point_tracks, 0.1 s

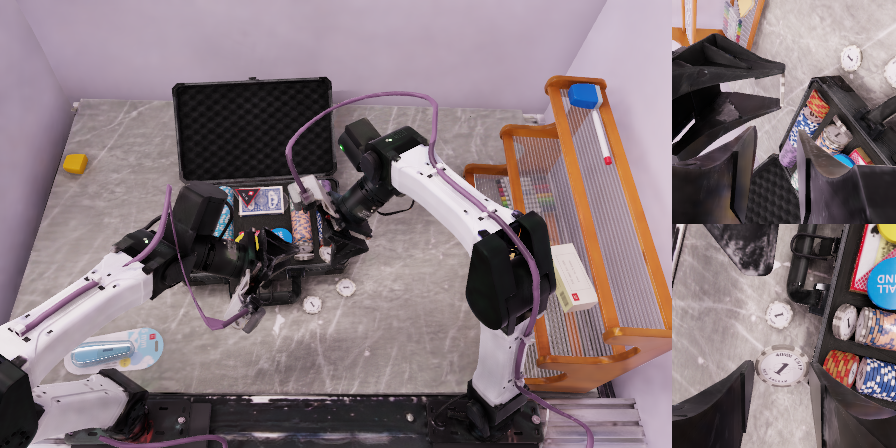R -11 46 906, -66 63 41, -32 -73 60, 38. L -78 56 854, 86 26 44, -48 70 53, 29. Camera 953, 5 -52 -86
0: (377.0, 206.2, 0.856)
1: (335.0, 262.7, 0.888)
2: (324.6, 237.5, 0.923)
10: (219.7, 240.4, 0.801)
11: (282.8, 267.4, 0.867)
12: (295.5, 247.9, 0.841)

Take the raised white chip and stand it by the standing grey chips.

0: (375.2, 206.3, 0.846)
1: (331.2, 261.6, 0.876)
2: (322.5, 241.8, 0.905)
10: (234.7, 241.3, 0.818)
11: (295.9, 264.8, 0.886)
12: (308.5, 245.3, 0.859)
